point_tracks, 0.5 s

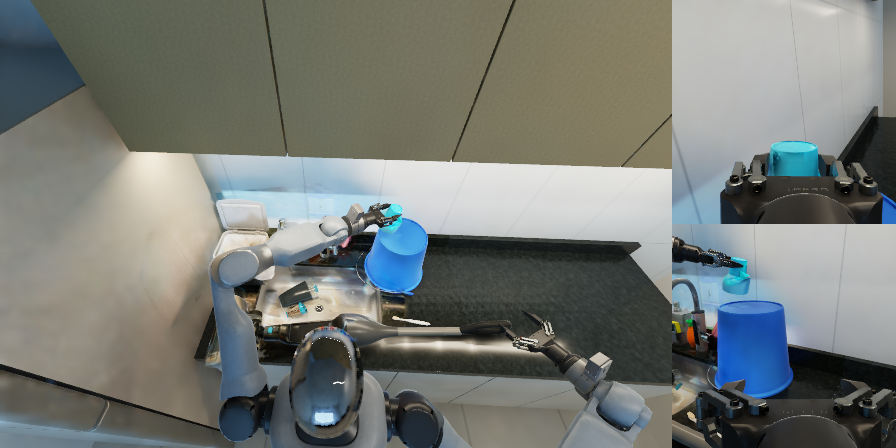R 578 308 885, -41 -46 79, 91 -32 28, 103. L 237 -54 1054, 83 -25 50, 50 73 -46, 53. Camera 1277, 1 -67 -74
0: (547.2, 346.3, 0.790)
1: (496.3, 324.6, 0.868)
2: (523.1, 309.1, 0.902)
10: (372.8, 217.7, 0.994)
11: (401.5, 216.9, 1.037)
12: (390.4, 203.9, 1.071)

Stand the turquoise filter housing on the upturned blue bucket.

10: (388.1, 219.1, 1.042)
11: (412.6, 208.8, 1.080)
12: (406.9, 204.4, 1.097)
